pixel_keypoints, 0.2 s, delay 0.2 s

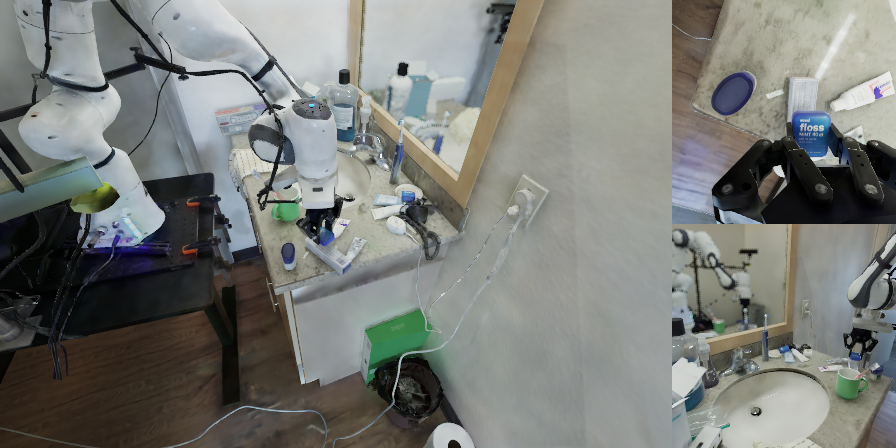R -34 27 816, 2 69 73, 68 -54 49, 42. Camera 658, 1 -72 -69

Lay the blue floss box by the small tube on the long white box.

R486477516486531526492523502
